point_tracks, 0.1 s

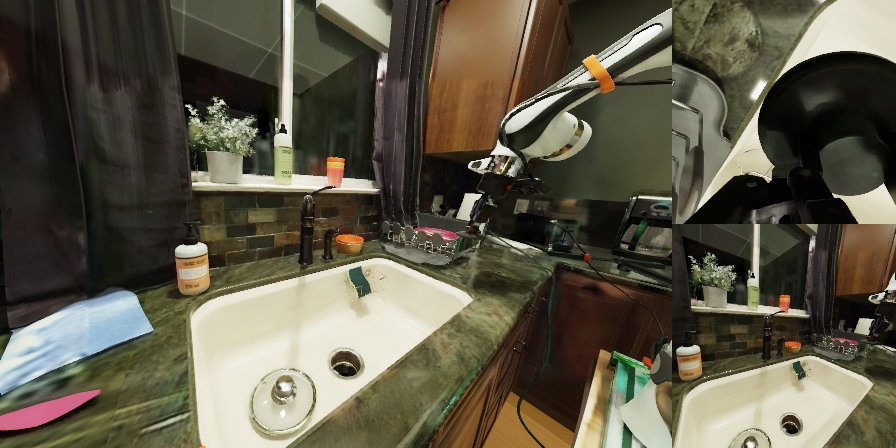R 426 15 635, -27 92 29, -41 16 -90, 35. Camera 305, 6 -98 -21
0: (490.7, 192.1, 0.600)
1: (470.0, 227.3, 0.659)
2: (473.5, 230.5, 0.610)

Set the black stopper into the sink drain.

0: (461.6, 199.7, 0.635)
1: (444.3, 233.4, 0.678)
2: (445.4, 234.8, 0.659)
